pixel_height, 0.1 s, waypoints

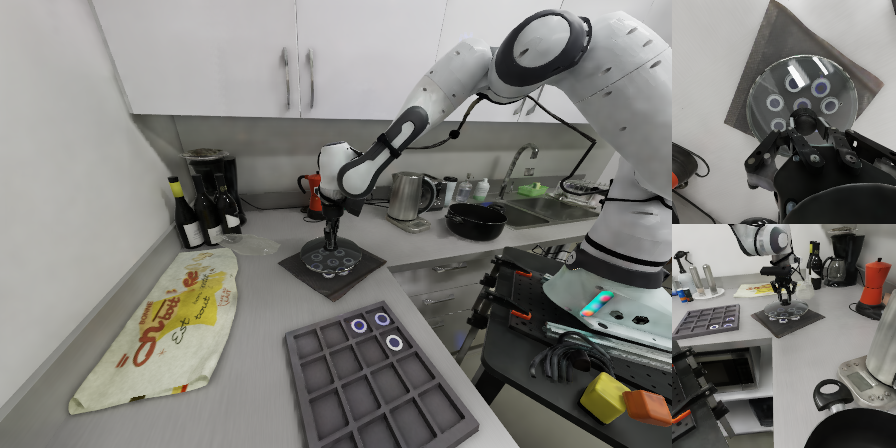R -5 411 648, 0 100 0, -25 0 -97, 43. Camera 498, 1 46 89, 100 -2 0

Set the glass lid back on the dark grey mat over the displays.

R332243087500500500460
